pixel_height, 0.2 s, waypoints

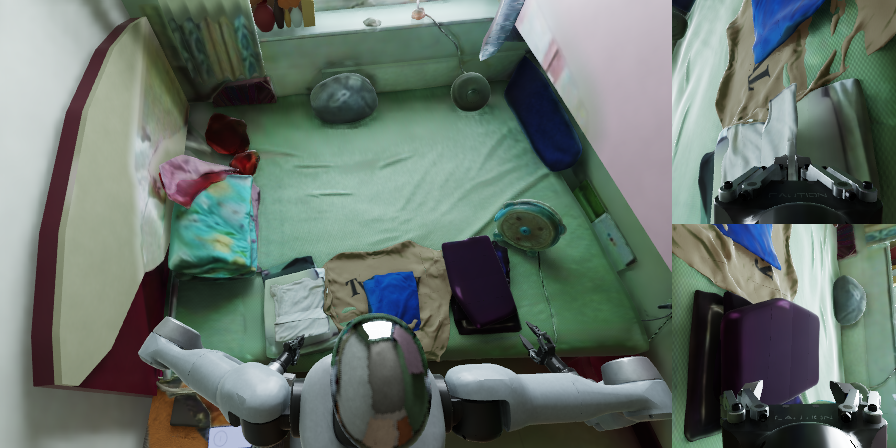R 633 1257 274, -28 41 87, -1 -91 42, 75. L -155 1378 276, 39 60 70, 13 71 -69, 9. Camera 1462, -2 87 49, 100 2 0

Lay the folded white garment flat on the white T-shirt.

R524330205500500500499 L304340074505500501491
